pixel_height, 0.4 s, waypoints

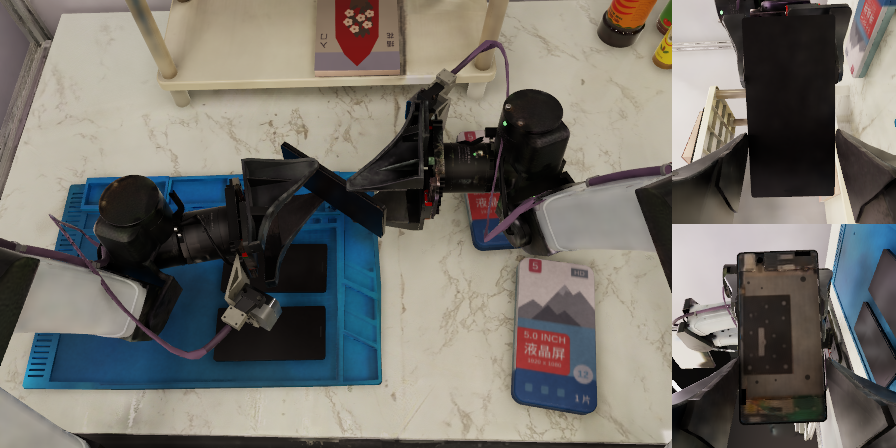R -2 545 310, -100 1 4, 1 100 -1, 70. L -59 545 320, 99 1 17, -1 100 0, 69. Camera 701, -5 89 45, 100 5 0

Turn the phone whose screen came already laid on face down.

R361195155500500500486 L310189156500500500489
